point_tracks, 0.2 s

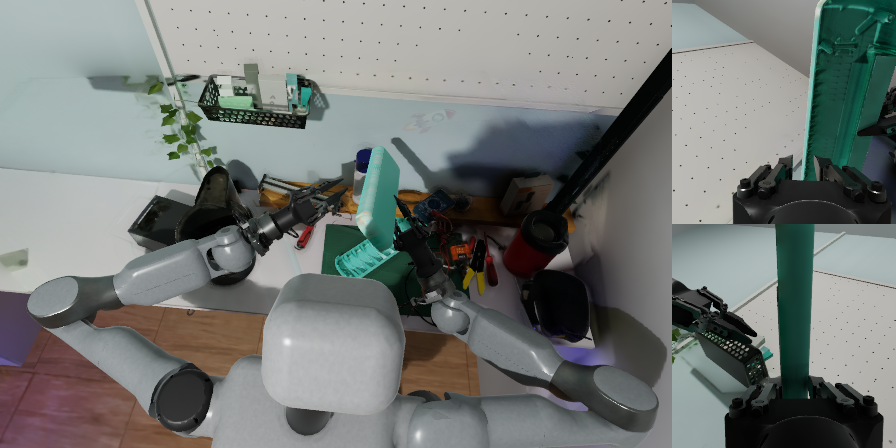R 127 -52 930, -51 -86 -9, 77 -41 -49, 29. L 13 -87 917, 86 -51 0, 46 78 43, 26. Camera 1119, 2 -56 -83
0: (416.0, 245.7, 0.941)
1: (381.9, 206.3, 0.942)
2: (399.5, 197.1, 0.918)
10: (296.3, 212.5, 0.917)
11: (345.9, 194.1, 0.927)
12: (336.9, 177.7, 0.907)

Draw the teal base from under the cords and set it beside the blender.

0: (424.6, 253.4, 0.947)
1: (396.3, 211.2, 0.945)
2: (403.4, 207.7, 0.934)
10: (293.7, 213.5, 0.921)
11: (343.8, 198.8, 0.939)
12: (336.3, 181.7, 0.919)
